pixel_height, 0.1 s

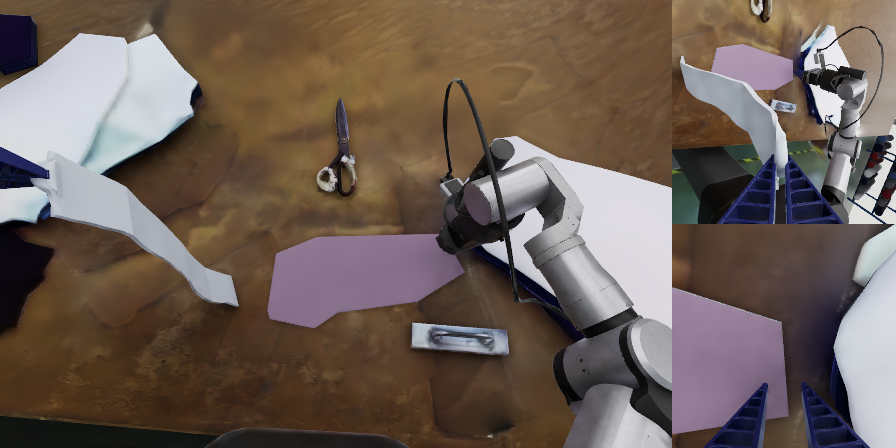R 254 807 303, -5 99 11, 93 1 36, 29. L -287 339 202, 65 73 23, 69 -68 24, 9. Camera 840, 0 91 41, 100 0 0

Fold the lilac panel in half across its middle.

R457248033500500500501 L033174504501500500491
